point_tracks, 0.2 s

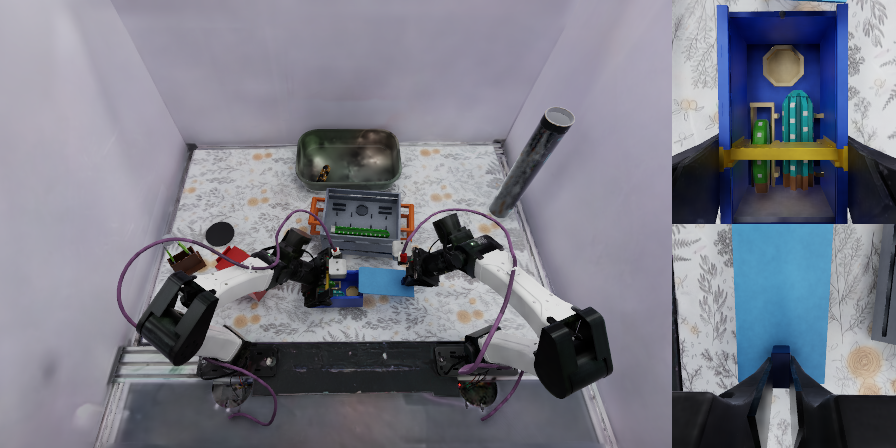R 186 146 940, -70 35 62, 4 -85 53, 14. L -17 175 989, 77 34 54, 1 84 -55, 82. Camera 975, -1 -54 -84
0: (448.5, 267.1, 0.865)
1: (407.9, 286.1, 0.931)
2: (407.0, 274.0, 0.949)
10: (293.3, 276.1, 0.924)
11: (329.8, 305.5, 0.961)
12: (329.8, 270.8, 1.016)

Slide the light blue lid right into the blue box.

0: (452.2, 270.4, 0.865)
1: (414.8, 287.8, 0.943)
2: (414.6, 280.7, 0.954)
10: (293.3, 276.1, 0.924)
11: (329.8, 301.6, 0.967)
12: (329.8, 274.3, 1.010)
